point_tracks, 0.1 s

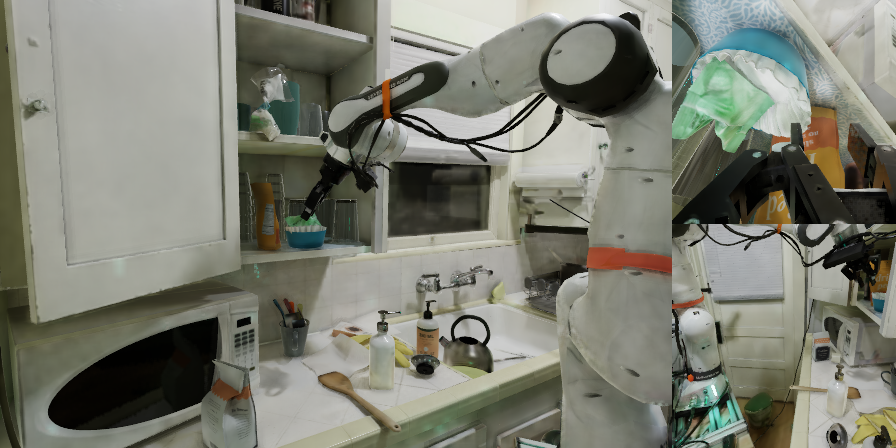R -73 -29 943, -50 78 38, -22 31 -92, 38. Camera 519, 0 -100 -9
0: (331.1, 175.0, 0.898)
1: (311.4, 210.0, 0.970)
2: (304.8, 216.2, 0.916)

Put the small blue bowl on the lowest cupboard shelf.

0: (343.0, 165.0, 0.856)
1: (322.8, 201.2, 0.941)
2: (313.4, 209.9, 0.860)
